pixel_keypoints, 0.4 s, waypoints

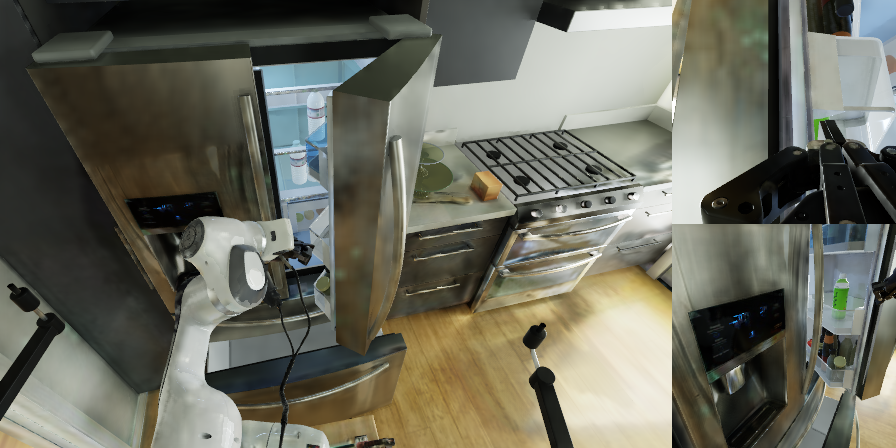R -67 61 863, 52 10 85, -71 -49 50, 0. Camera 1097, 0 -73 -68

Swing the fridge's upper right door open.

R450499570484515552478507558
